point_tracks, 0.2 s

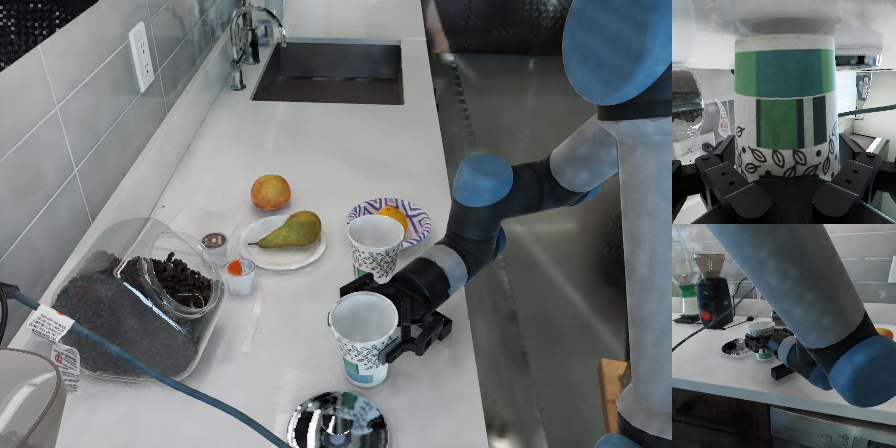R 28 149 791, -70 44 -56, 71 41 -57, 85. Camera 666, 0 -81 -58
0: (415.1, 291.9, 0.857)
1: (329.2, 318.1, 0.821)
2: (387.6, 359.6, 0.761)

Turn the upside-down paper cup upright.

0: (415.2, 291.9, 0.857)
1: (329.2, 318.2, 0.820)
2: (387.6, 359.5, 0.760)
